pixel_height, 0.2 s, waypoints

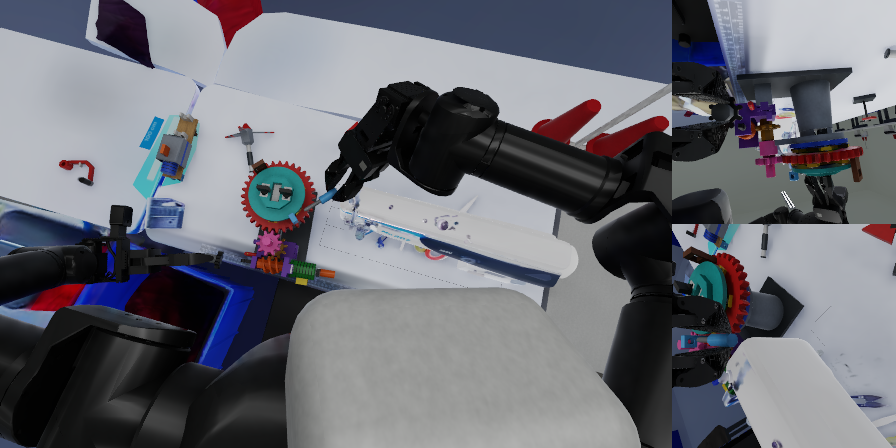R -5 649 202, -41 88 -25, 53 0 -85, 15. L -302 775 78, 98 17 7, 18 -98 -13, 20. Camera 863, 0 98 20, 100 0 0

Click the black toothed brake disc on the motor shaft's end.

R333192215500500500485 L222259093495496480487
